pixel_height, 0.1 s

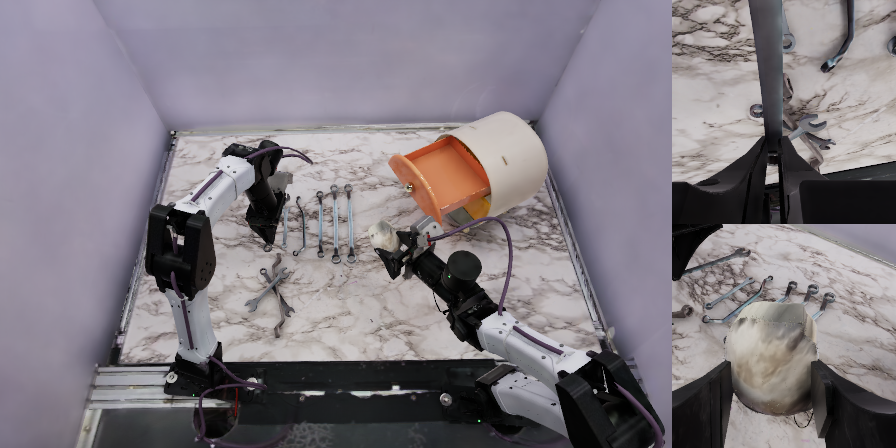R 93 774 428, -66 4 75, 75 -5 66, 54. L -186 866 498, 9 100 -1, 97 -9 -21, 11. Camera 954, -2 85 52, 100 3 0

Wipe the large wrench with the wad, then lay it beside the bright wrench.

R390258138479491486495 L265233049503476510489
